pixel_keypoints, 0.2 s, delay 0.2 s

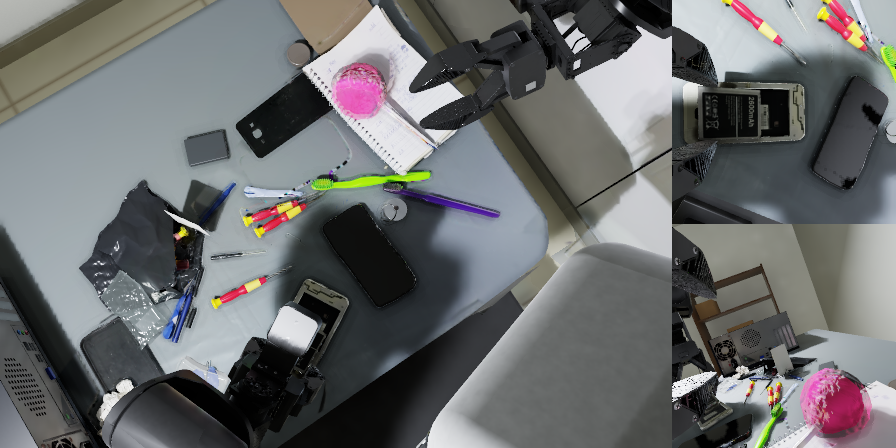R 103 -148 904, -91 41 8, 27 42 87, 74. L -63 186 988, 17 -11 98, 87 48 -10, 54. Camera 1040, 0 -18 -98

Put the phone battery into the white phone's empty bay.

R667267500574297502586356498 L442717513480691513446663510
